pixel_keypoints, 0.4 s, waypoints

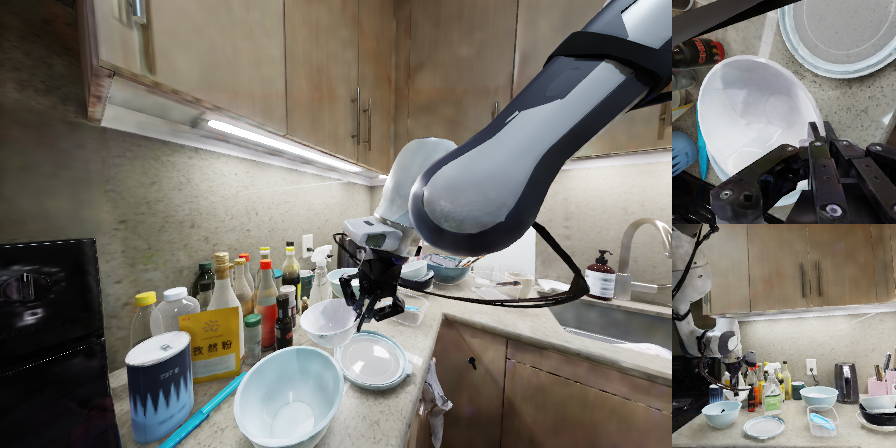R 44 195 370, -30 93 23, 88 36 -31, 5. Camera 391, 0 -100 -7

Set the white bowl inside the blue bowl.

R503584394477676360487683372
